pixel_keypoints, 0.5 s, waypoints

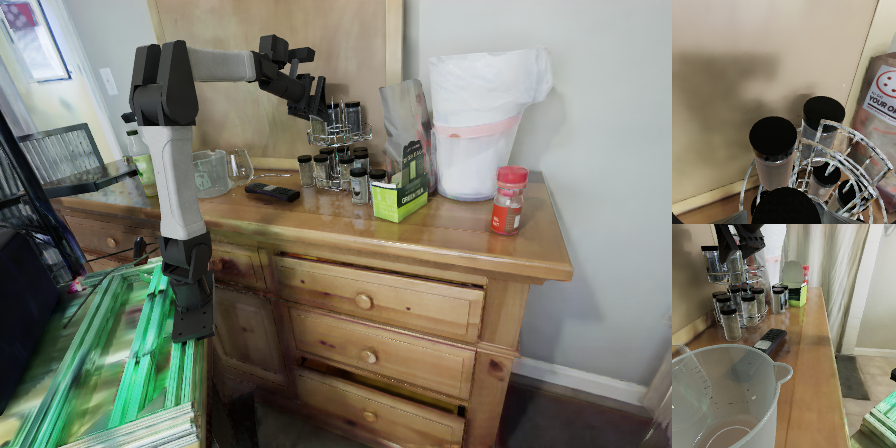R -49 -295 922, 67 5 74, 71 25 -65, 66. Camera 360, -9 -88 -46

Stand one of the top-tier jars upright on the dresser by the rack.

R450323499477343486488344513
